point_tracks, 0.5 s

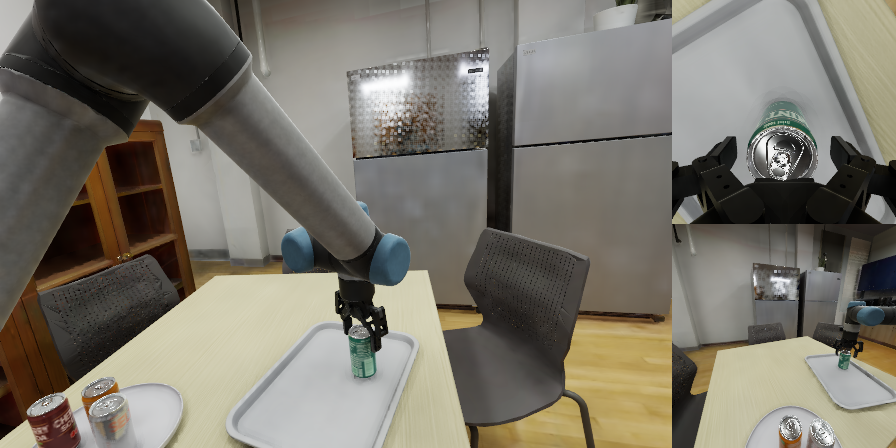R 56 253 721, 10 97 23, 59 13 -79, 85. Camera 507, -10 -97 -23
0: (357.1, 288.8, 0.692)
1: (346.9, 329.9, 0.762)
2: (378.2, 349.6, 0.679)

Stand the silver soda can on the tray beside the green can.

0: (350.6, 271.9, 0.679)
1: (340.8, 315.4, 0.749)
2: (372.1, 333.5, 0.666)
